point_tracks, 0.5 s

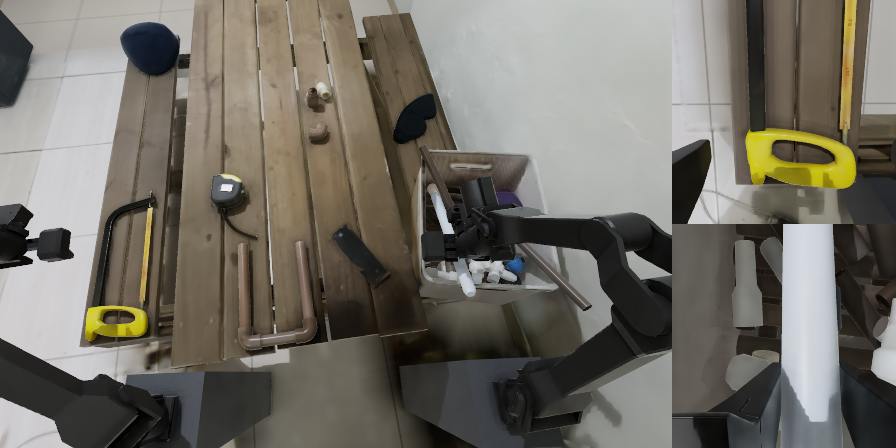R 274 65 754, 0 25 97, 100 -1 0, 20. L -623 74 711, 1 32 95, 99 -14 4, 84. Camera 655, 0 -41 -91
0: (477.1, 242.2, 0.637)
1: (446.8, 252.5, 0.754)
2: (464.4, 252.3, 0.754)
10: (-7.5, 243.9, 0.597)
11: (72.5, 254.8, 0.713)
12: (23.4, 261.7, 0.709)

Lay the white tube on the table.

0: (487.8, 263.3, 0.568)
1: (458.1, 275.6, 0.682)
2: (467.8, 275.4, 0.682)
10: (-7.6, 243.8, 0.597)
11: (72.9, 254.8, 0.713)
12: (23.1, 261.8, 0.709)
